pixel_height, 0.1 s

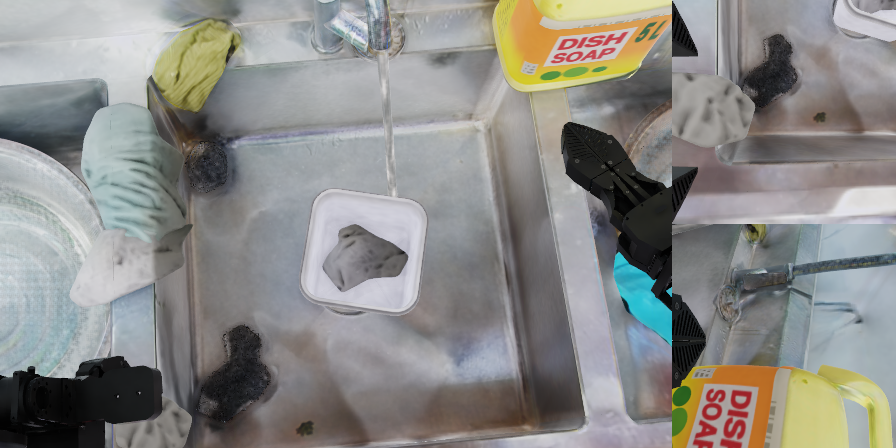R 267 834 345, -49 29 82, 86 0 51, 0. L -233 931 35, 18 98 1, 9 -1 -100, 84. Camera 1229, 0 96 28, 100 0 0

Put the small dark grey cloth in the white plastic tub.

R573138395 L129424300501500500501
